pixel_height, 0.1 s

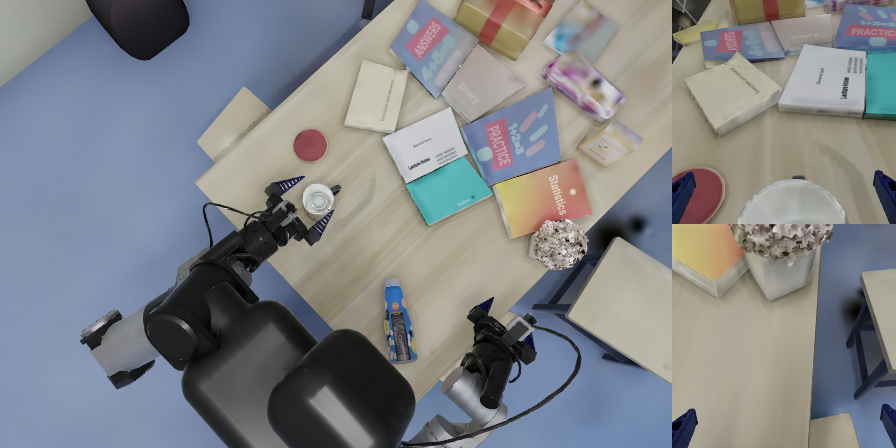R 406 1301 -25, 49 62 62, 78 0 -62, 103. L -48 1266 250, 72 26 64, 65 9 -76, 103. Camera 1423, 0 99 14, 100 0 0

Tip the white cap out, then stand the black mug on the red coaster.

L301216111498496494500
